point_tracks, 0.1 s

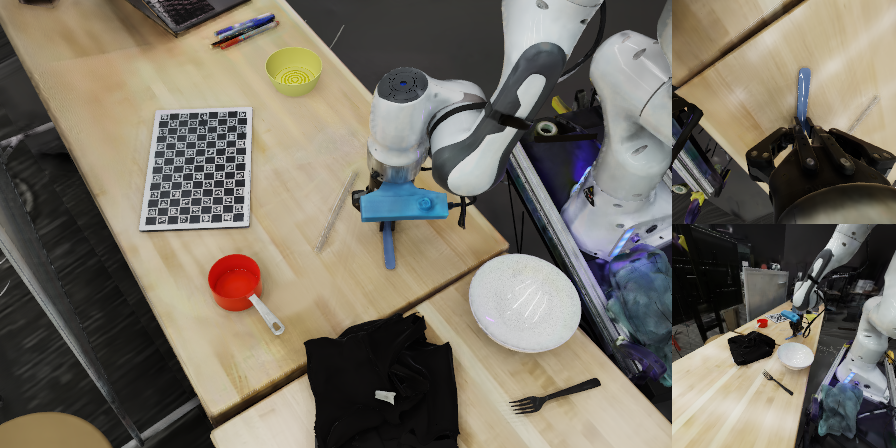R 92 -2 1234, 0 57 82, -100 3 -2, 15. Camera 1030, 0 -57 -82
0: (391.4, 181.9, 1.136)
1: (396.5, 222.7, 1.235)
2: (377.2, 223.3, 1.234)

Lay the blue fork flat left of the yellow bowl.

0: (391.9, 175.8, 1.126)
1: (392.9, 217.5, 1.224)
2: (381.8, 217.9, 1.224)
